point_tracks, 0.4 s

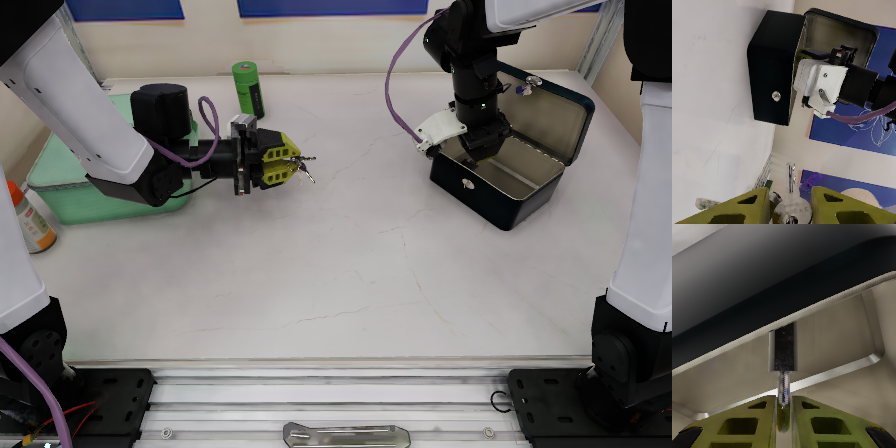R 239 -117 661, 32 52 79, -19 -78 59, 4. L -64 -99 601, 97 -6 25, 11 -78 -61, 16. Camera 477, -3 -67 -74
0: (476.6, 98.2, 0.566)
1: (482.7, 158.6, 0.654)
2: (476.7, 148.6, 0.669)
10: (210.5, 159.6, 0.571)
11: (294.1, 147.7, 0.590)
12: (293.0, 168.6, 0.612)

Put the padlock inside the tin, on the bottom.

0: (476.0, 100.8, 0.569)
1: (481.6, 159.6, 0.658)
2: (476.7, 151.4, 0.670)
10: (210.6, 159.6, 0.571)
11: (293.8, 152.4, 0.595)
12: (293.2, 164.0, 0.607)
